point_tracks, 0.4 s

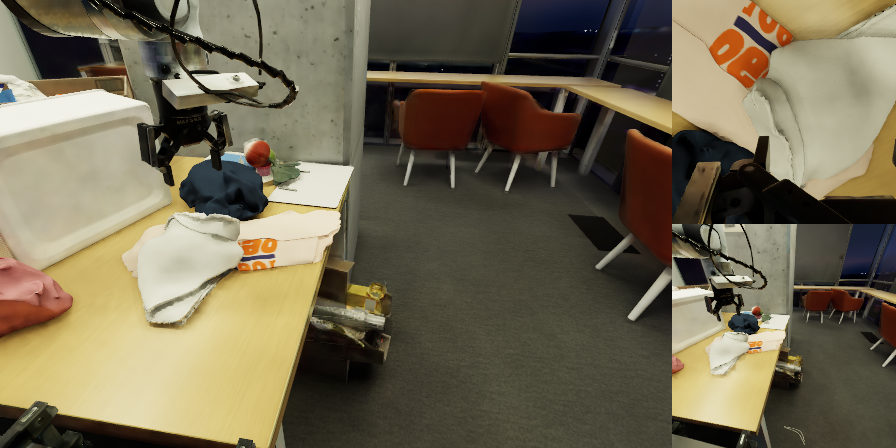R -251 -84 605, -6 84 54, -63 38 -67, 87. Camera 447, 1 -85 -52
0: (183.0, 108.1, 0.540)
1: (220.8, 168.7, 0.641)
2: (165.9, 186.3, 0.569)

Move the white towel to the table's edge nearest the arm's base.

0: (198.3, 136.4, 0.639)
1: (226.6, 183.6, 0.744)
2: (191.8, 205.0, 0.660)
